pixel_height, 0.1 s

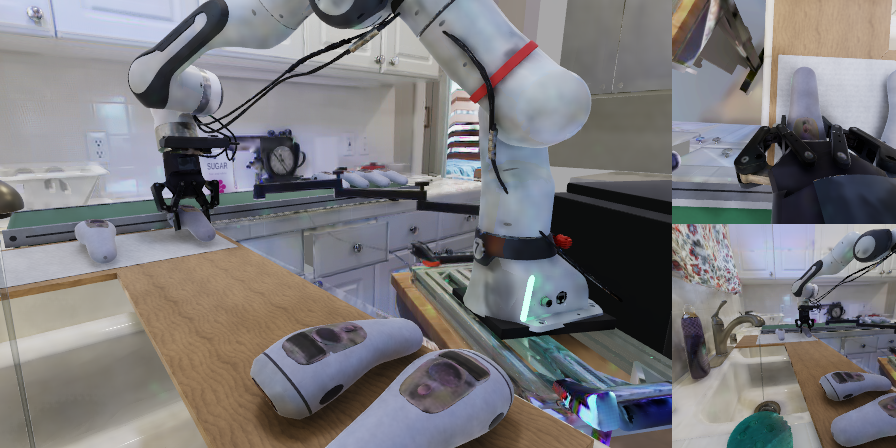R -312 197 845, 19 94 -27, -78 -2 -62, 62. Camera 237, 0 22 97, 100 0 0

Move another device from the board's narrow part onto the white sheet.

R195226039500503499465
